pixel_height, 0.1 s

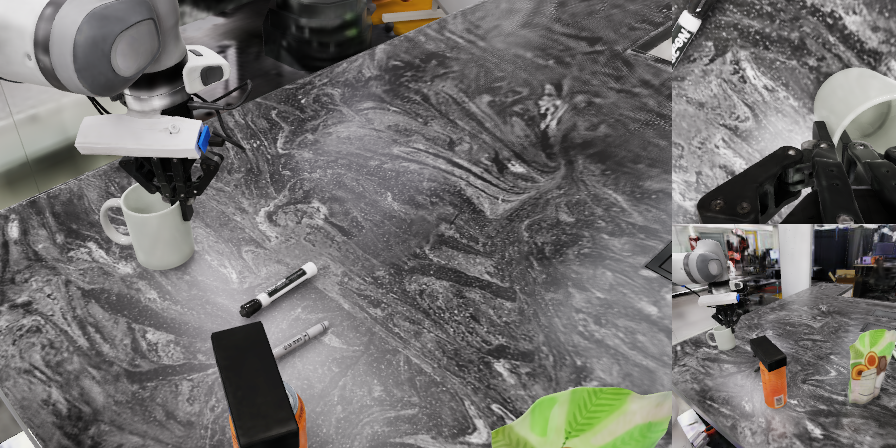R -202 569 705, 3 100 -2, -99 4 13, 7. Camera 650, 0 65 76, 100 0 0

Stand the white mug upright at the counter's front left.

R181204082501501504493
